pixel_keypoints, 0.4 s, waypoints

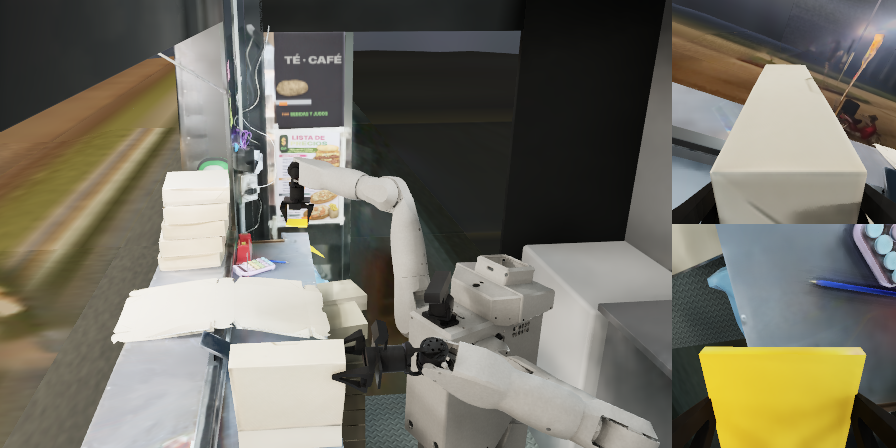R -152 -12 2420, -1 94 34, -100 -2 4, 81. L 0 292 1305, -100 3 -9, -9 -64 76, 71. Base. Head -52 9. Camera 980, 0 -94 -34

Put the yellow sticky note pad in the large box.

R436452444448497453424498444 L555701500498678502502734498 B500500500
